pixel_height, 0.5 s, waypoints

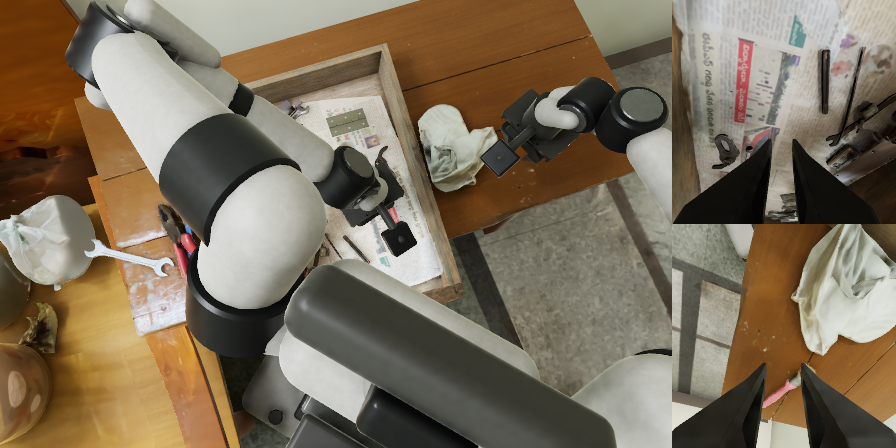R 309 782 339, 0 100 0, -64 0 76, 33. L 51 848 252, 0 100 2, -84 1 -54, 19. Camera 912, 0 97 26, 100 0 0

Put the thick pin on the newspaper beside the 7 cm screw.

R520147130500500500501 L357246039498485500501
